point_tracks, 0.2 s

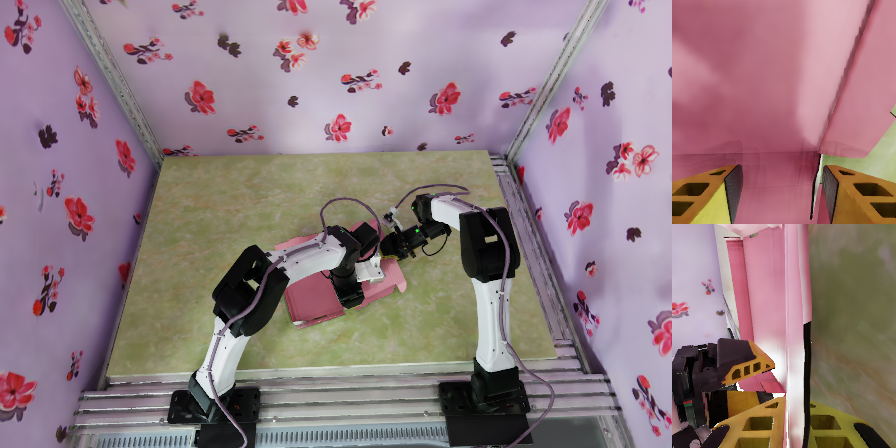R 114 89 1060, -86 48 19, 40 38 84, 2. L 33 183 1024, 12 59 80, 33 73 -60, 45. Camera 986, 1 -55 -84
0: (417.4, 235.6, 1.037)
1: (376.6, 255.3, 1.051)
2: (379.0, 257.8, 1.069)
10: (343.8, 271.0, 0.929)
11: (353.2, 304.3, 1.005)
12: (344.4, 283.4, 1.044)

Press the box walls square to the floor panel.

0: (417.4, 235.7, 1.037)
1: (376.7, 255.5, 1.052)
2: (379.0, 257.8, 1.068)
10: (343.1, 266.9, 0.901)
11: (352.9, 301.4, 0.977)
12: (343.8, 279.9, 1.016)
